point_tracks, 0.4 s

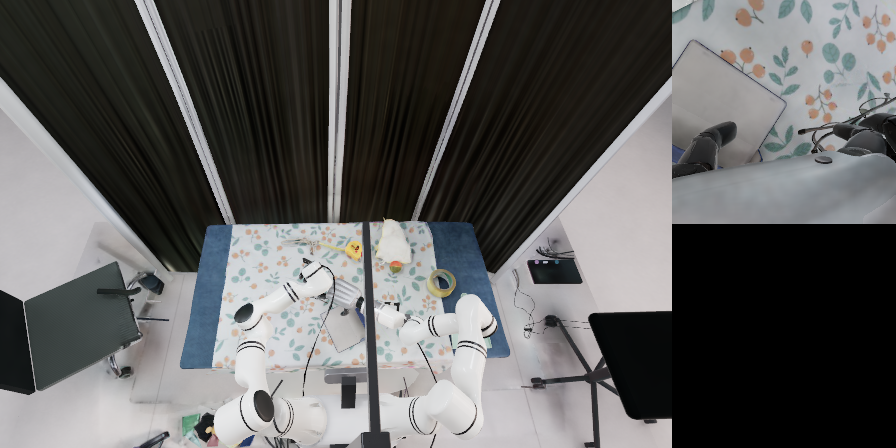R -14 285 1289, -38 56 73, -82 -57 1, 84, tips -4 79 138, -11 149 141, -19 85 83, -35 87 75, -51 85 66. L -92 257 1319, -12 92 38, 15 -36 92, 0, tips -2 100 106, 16 108 137, 24 79 93, 38 81 81, 52 81 67. Camera 1362, 1 -54 -84
0: (345.6, 290.5, 1.201)
1: (344.1, 313.7, 1.289)
2: (319.7, 296.7, 1.290)
3: (-0.004, 0.079, 0.138)
4: (-0.011, 0.149, 0.141)
5: (-0.019, 0.085, 0.083)
6: (-0.035, 0.087, 0.075)
7: (-0.051, 0.085, 0.066)
10: (313.5, 266.3, 1.273)
11: (311.0, 294.0, 1.328)
12: (309.8, 297.0, 1.310)
13: (-0.002, 0.100, 0.106)
14: (0.016, 0.108, 0.137)
15: (0.024, 0.079, 0.093)
16: (0.038, 0.081, 0.081)
17: (0.052, 0.081, 0.067)

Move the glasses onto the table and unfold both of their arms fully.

0: (343.8, 287.2, 1.203)
1: (343.6, 310.6, 1.290)
2: (318.9, 294.8, 1.292)
10: (313.6, 266.3, 1.273)
11: (311.0, 294.0, 1.328)
12: (309.9, 297.0, 1.310)
